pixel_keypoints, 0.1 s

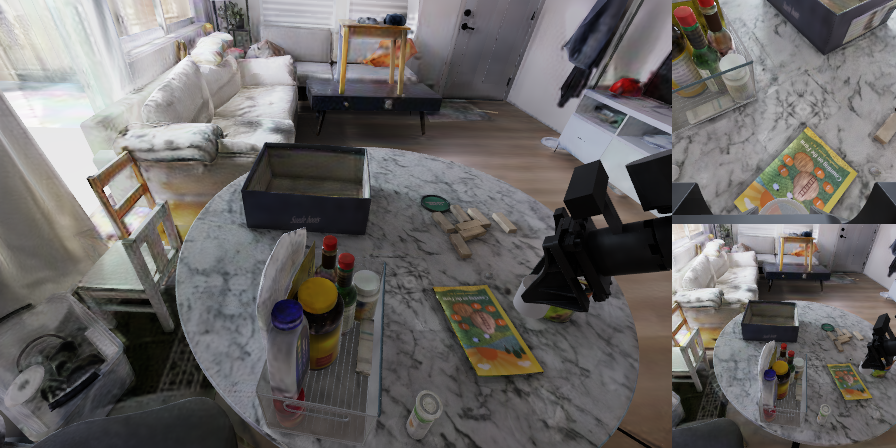R 290 93 448, -58 25 78, 61 -51 61, 43. Camera 516, 6 -78 -63

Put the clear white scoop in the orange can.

R832564475712580537734557499
